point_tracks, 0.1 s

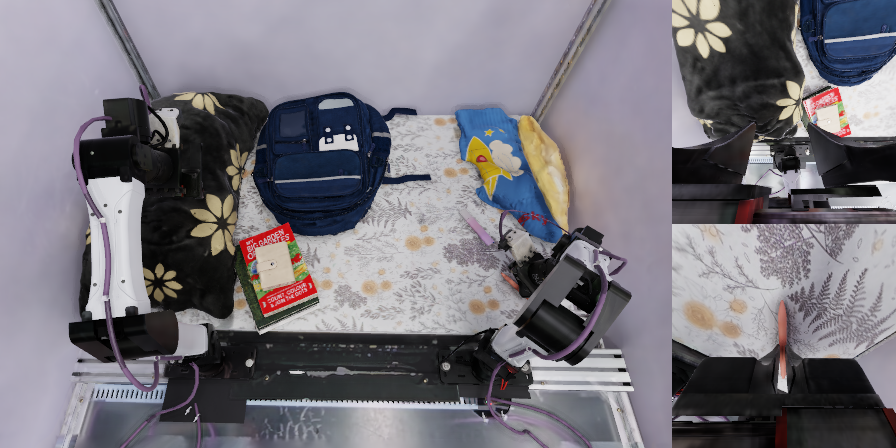R 454 161 975, -19 25 95, 77 -56 30, 9. L -311 -69 799, 2 -6 100, 100 2 -2, 83. Camera 946, -2 -51 -86
0: (559.2, 285.4, 0.861)
1: (519.8, 294.1, 0.971)
2: (527.4, 286.8, 0.980)
10: (150.2, 187.5, 0.679)
11: (205.1, 189.8, 0.798)
12: (153.6, 189.0, 0.800)

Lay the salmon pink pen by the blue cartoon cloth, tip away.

0: (561.7, 284.0, 0.848)
1: (522.6, 292.3, 0.959)
2: (527.9, 287.3, 0.965)
10: (150.2, 187.5, 0.680)
11: (205.1, 189.9, 0.798)
12: (153.6, 189.1, 0.800)
